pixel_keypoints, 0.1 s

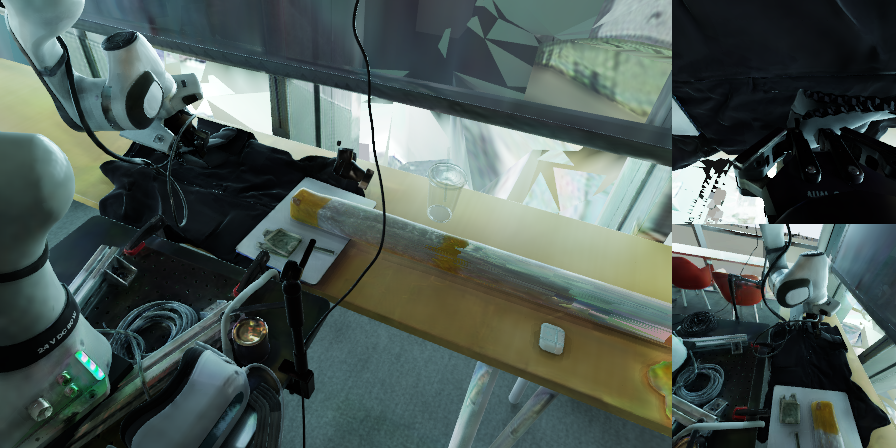R -337 -177 1166, 17 46 87, -89 -30 33, 22. Camera 745, 0 -74 -67

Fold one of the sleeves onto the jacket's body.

R341343499374397495352387503
